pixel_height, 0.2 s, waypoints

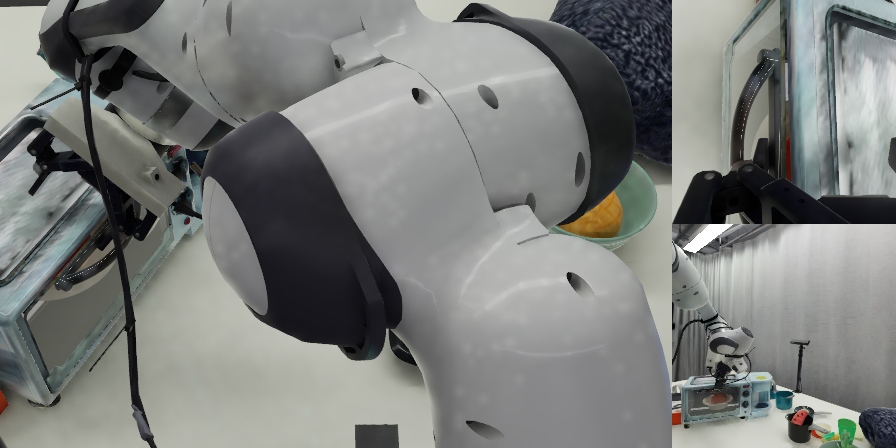R -289 755 644, -62 77 -16, -76 -52 39, 88. Camera 955, 0 76 65, 100 0 0

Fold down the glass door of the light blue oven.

R109244188508500515499
